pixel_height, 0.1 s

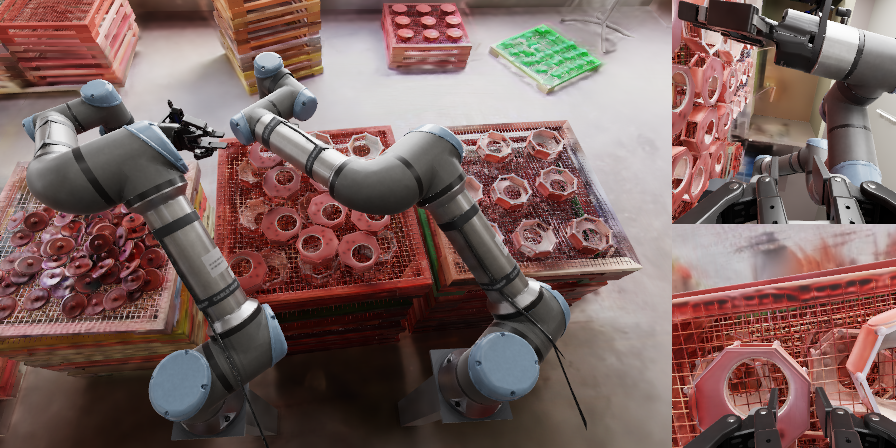R -183 882 860, -4 100 7, 100 4 -2, 35. L -313 733 729, 100 -1 -8, 0 -99 14, 34. Camera 954, 0 85 53, 100 0 0

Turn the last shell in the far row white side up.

R280151043500500499501 L221140222500500500500
